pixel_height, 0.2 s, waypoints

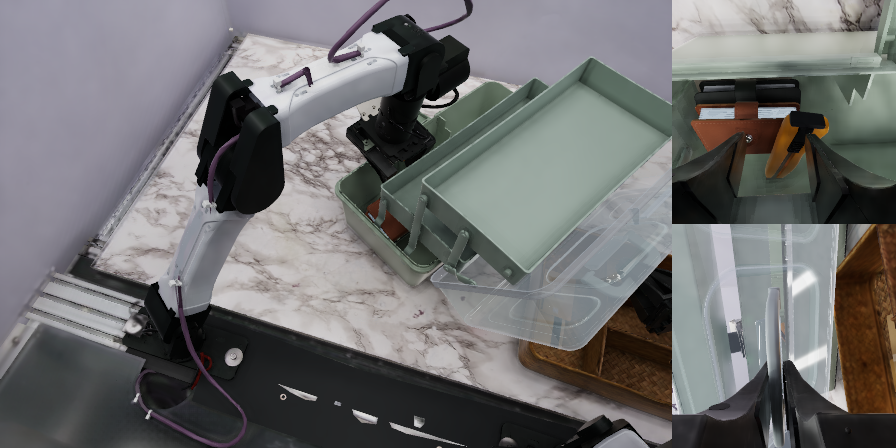R 417 561 268, -18 17 97, 10 98 -16, 7. L 100 591 467, -7 98 18, 77 -6 63, 46. Camera 714, -1 85 52, 100 1 0

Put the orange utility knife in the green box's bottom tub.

R633266153500500500493 L397171122499499500500
